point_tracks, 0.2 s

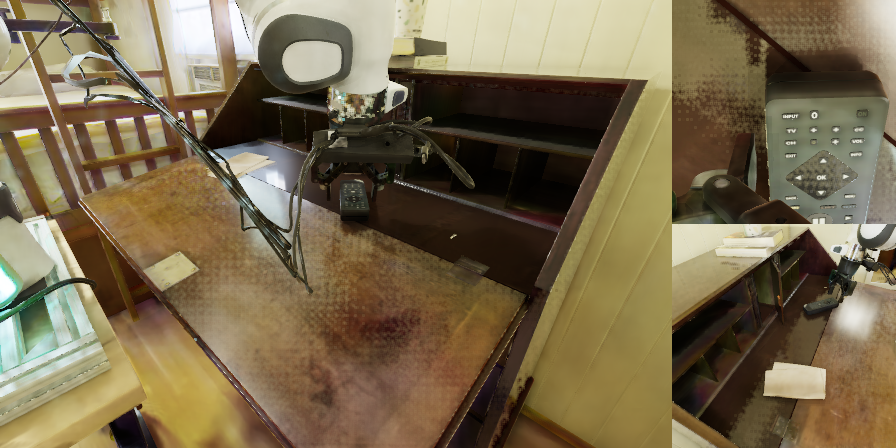R 29 -50 618, 0 70 71, -100 -1 1, 80. Camera 286, 0 -88 -48
0: (354.0, 141.4, 0.533)
1: (377.8, 197.8, 0.618)
2: (324.8, 197.2, 0.618)

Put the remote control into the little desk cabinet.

0: (357.1, 151.7, 0.543)
1: (380.5, 204.7, 0.630)
2: (328.5, 204.8, 0.631)
